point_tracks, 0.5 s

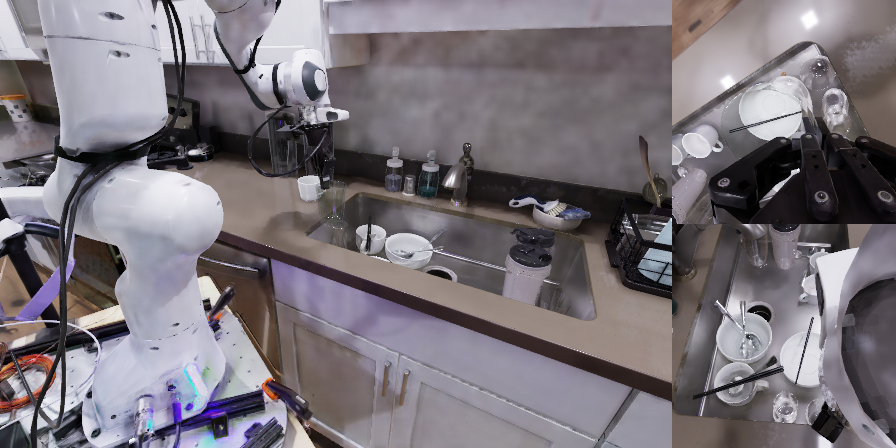R -31 -113 938, 12 94 32, -45 -24 86, 7. Camera 486, -1 -88 -47
0: (319.5, 142.4, 0.899)
1: (327.1, 185.4, 0.926)
2: (323.2, 184.2, 0.949)

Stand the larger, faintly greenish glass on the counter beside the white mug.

0: (289.0, 138.2, 0.921)
1: (297.8, 180.1, 0.951)
2: (295.0, 179.4, 0.968)
